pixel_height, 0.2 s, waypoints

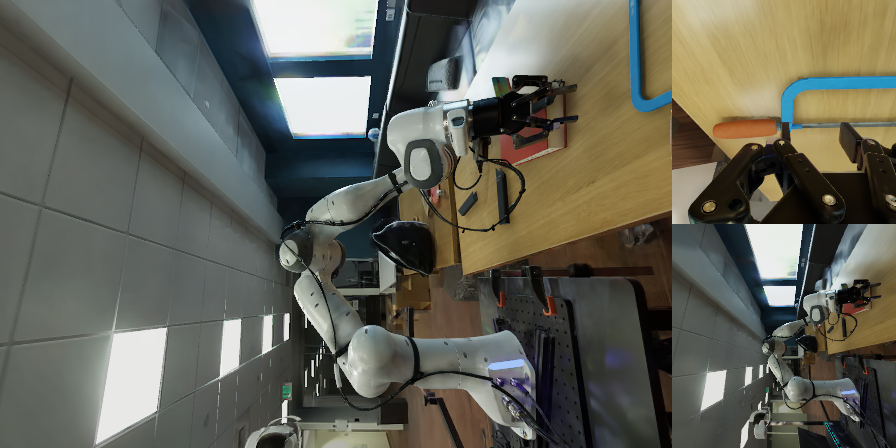R 529 407 -377, -43 89 12, -27 0 -96, 51. Camera 516, 96 -4 -28, 4 100 0

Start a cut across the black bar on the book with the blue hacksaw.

R612104079501499505501
